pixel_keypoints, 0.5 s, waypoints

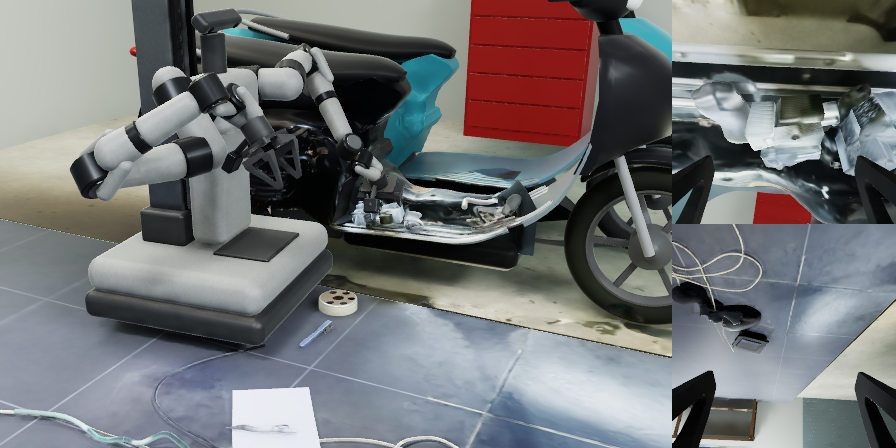R -99 -94 1515, 54 84 6, 36 -29 89, 89. L 152 -66 2283, 27 62 74, -92 -5 39, 90. Camera 905, 0 -94 -34

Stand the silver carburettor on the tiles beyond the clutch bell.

L539425503534461504564463505
